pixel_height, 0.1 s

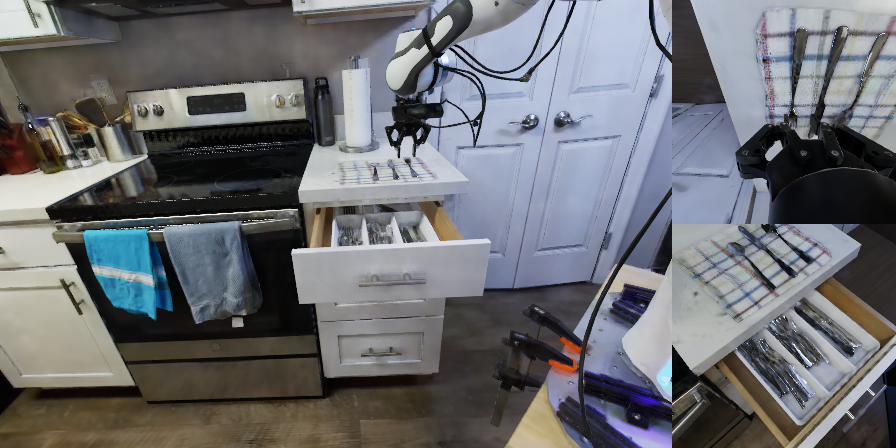R 208 273 1034, 1 98 19, -100 0 3, 43. Camera 318, -3 44 90, 100 7 0

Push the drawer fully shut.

R408155056497500500499
